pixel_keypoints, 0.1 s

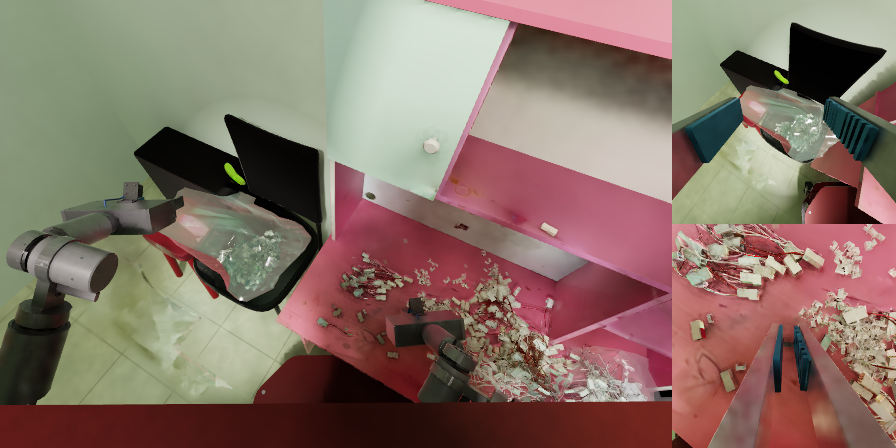R 180 226 804, -5 5 100, 100 -8 6, 10. L -378 -46 685, -1 -27 96, 100 -2 0, 74. Base. Camera 845, 0 -54 -84

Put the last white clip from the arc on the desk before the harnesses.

R586654505567636505576634504 L290488500347467500303468500
